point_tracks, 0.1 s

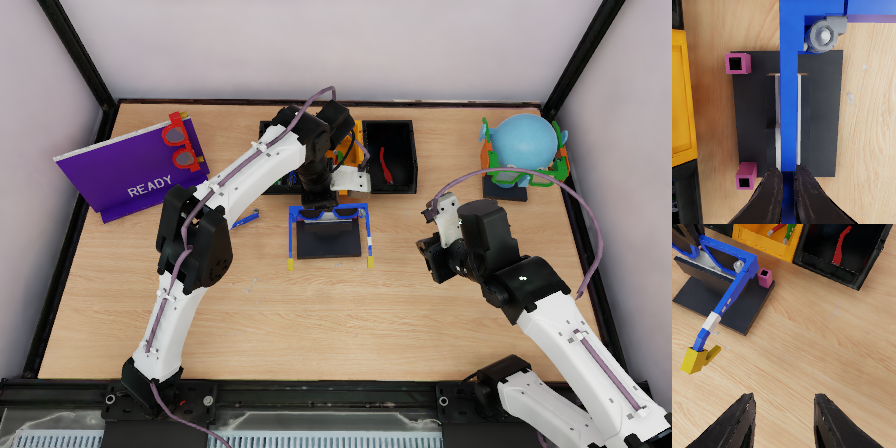R 167 33 874, -35 -19 92, 87 -43 25, 31. L -18 -37 986, 18 49 86, 5 86 -50, 7. Camera 964, 1 -50 -87
0: (470.1, 259.2, 0.763)
1: (417.7, 248.5, 0.867)
2: (441.1, 236.2, 0.880)
10: (314.3, 171.2, 0.883)
11: (327.4, 211.3, 0.979)
12: (326.9, 200.0, 0.992)

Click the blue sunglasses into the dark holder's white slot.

0: (470.0, 259.2, 0.763)
1: (418.0, 248.4, 0.867)
2: (440.8, 236.3, 0.880)
10: (314.8, 174.5, 0.892)
11: (327.8, 211.7, 0.990)
12: (327.4, 203.3, 1.000)
